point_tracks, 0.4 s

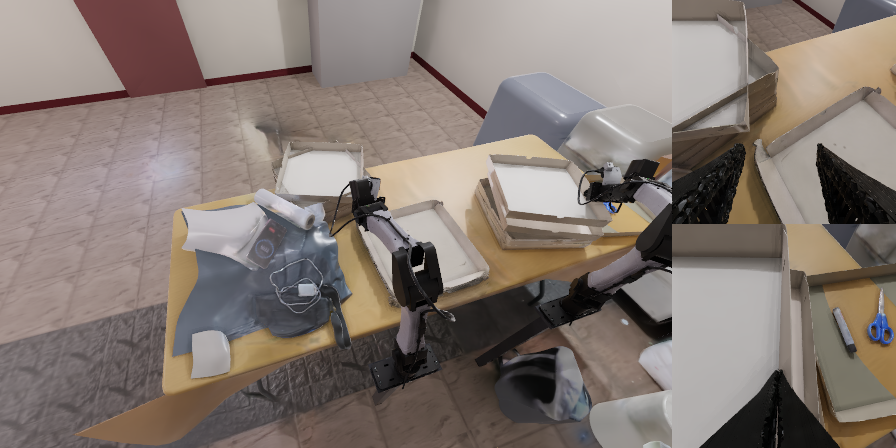R 960 -117 1072, 10 -8 99, 99 11 -9, 3. L 126 -81 1026, 23 -25 94, 97 16 -20, 64. Camera 950, 0 -62 -78
0: (615.0, 192.4, 0.953)
1: (583.9, 193.1, 1.073)
2: (590.3, 193.7, 1.071)
10: (366.0, 208.1, 0.913)
11: (381.7, 203.4, 1.017)
12: (359.1, 200.1, 1.034)

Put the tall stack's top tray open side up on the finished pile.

0: (620.0, 196.5, 0.966)
1: (589.1, 196.4, 1.086)
2: (594.6, 197.0, 1.084)
10: (362.0, 199.7, 0.940)
11: (374.1, 192.5, 1.049)
12: (351.7, 190.7, 1.056)
